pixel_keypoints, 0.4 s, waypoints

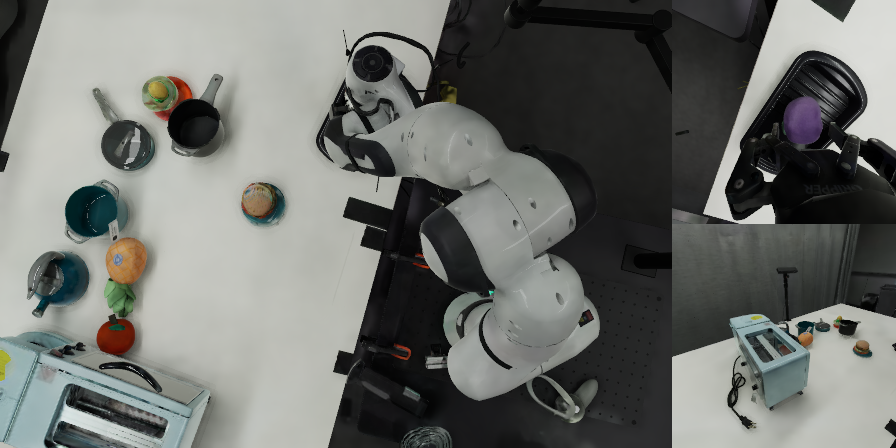R 61 -240 1337, 0 8 100, -98 18 -1, 83. Camera 1361, 0 -7 -100

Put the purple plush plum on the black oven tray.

R534300415553320423507332423
